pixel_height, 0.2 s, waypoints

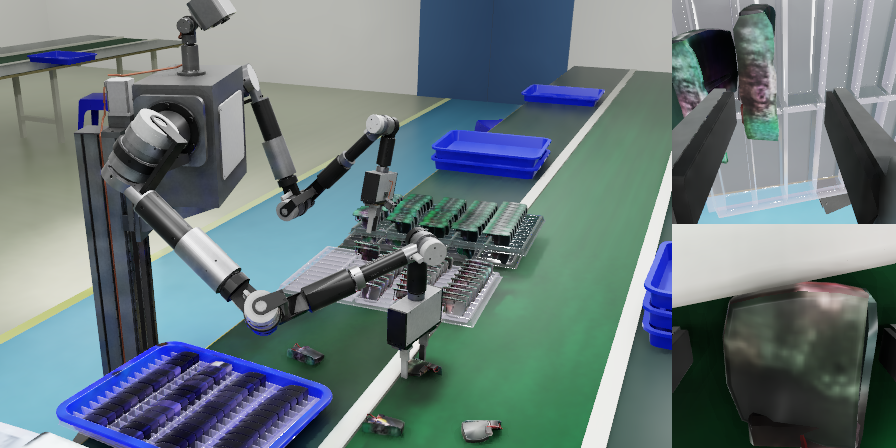R 168 862 1465, 0 100 0, 60 0 80, 65. L 103 762 2057, -17 97 -17, -39 -23 -89, 31. Camera 873, 0 34 94, 100 0 0

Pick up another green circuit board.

R413365011500500500495 L372227111500500500498
